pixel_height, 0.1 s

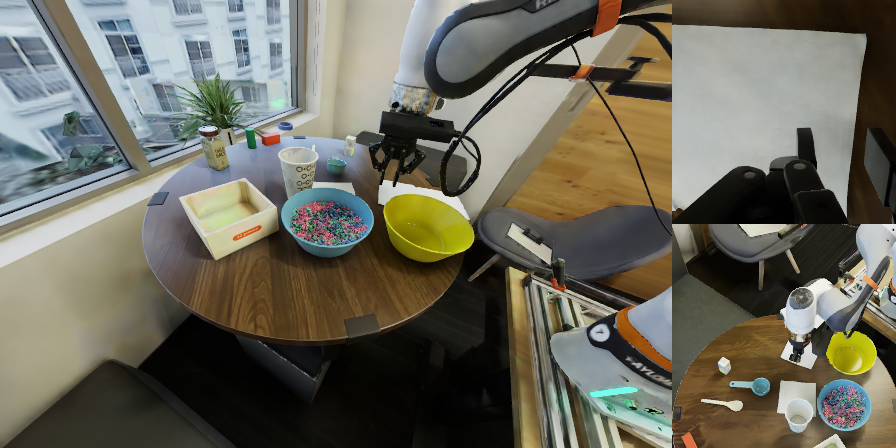R 166 276 492, 1 100 -1, -99 1 16, 31. Camera 324, 7 67 74, 100 -10 0

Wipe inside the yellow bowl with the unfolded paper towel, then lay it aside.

R384181043502500501499
